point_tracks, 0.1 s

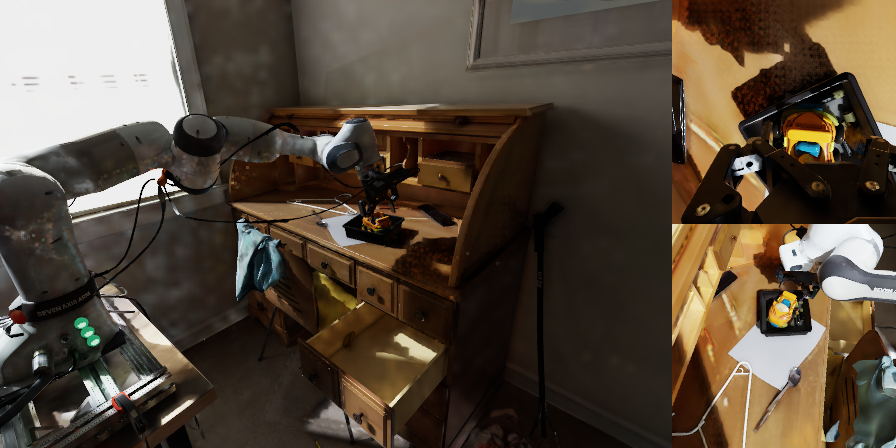R 164 -22 1125, 31 81 50, -84 48 -26, 77. Camera 847, -6 -92 -38
0: (374.9, 187.5, 1.065)
1: (394.6, 211.0, 1.138)
2: (372.2, 224.3, 1.113)

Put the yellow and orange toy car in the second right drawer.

0: (374.5, 189.4, 1.075)
1: (393.7, 212.6, 1.148)
2: (371.3, 225.5, 1.124)
